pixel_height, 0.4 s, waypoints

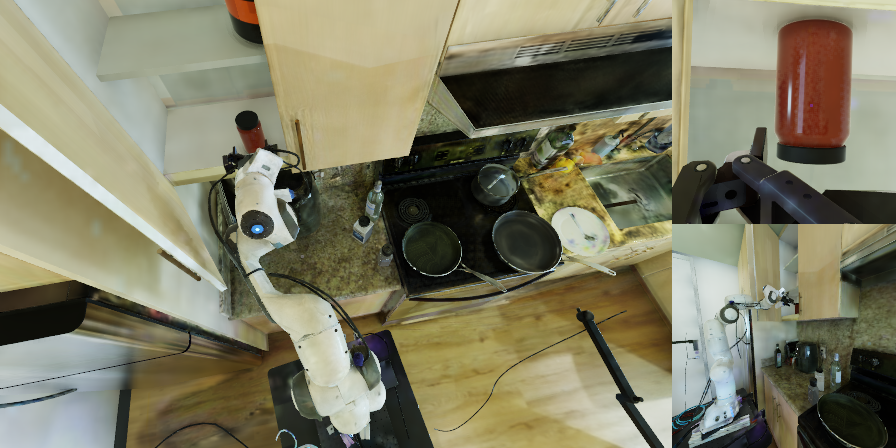R -245 692 589, -23 36 90, -97 2 -26, 86. Camera 1446, 0 90 44, 100 0 0

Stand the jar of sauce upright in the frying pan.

R249127733499501502502
